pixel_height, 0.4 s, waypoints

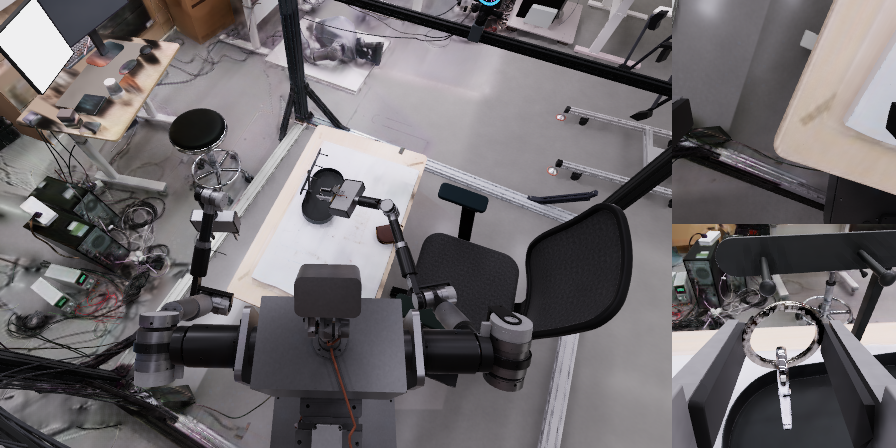R -64 1223 810, -84 35 42, 45 -1 89, 29. L -434 1234 619, -2 100 -2, 100 2 -2, 82. Camera 1408, 0 88 48, 100 1 0

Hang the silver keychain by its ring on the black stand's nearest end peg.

R320193185500500500497 L224237175
